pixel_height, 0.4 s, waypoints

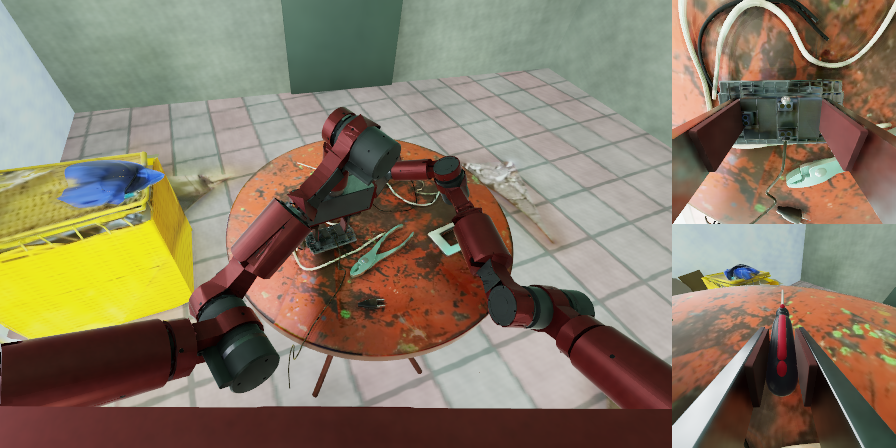R 9 551 671, -80 42 44, 49 1 87, 19. L -13 540 463, -7 99 15, 92 0 38, 60. Base. Head 0 49. Camera 590, 0 75 67, 100 0 0

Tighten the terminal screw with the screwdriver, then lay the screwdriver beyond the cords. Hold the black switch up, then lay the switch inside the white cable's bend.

R339175034502500499481 L330231043500498501460 B500500500 E500500
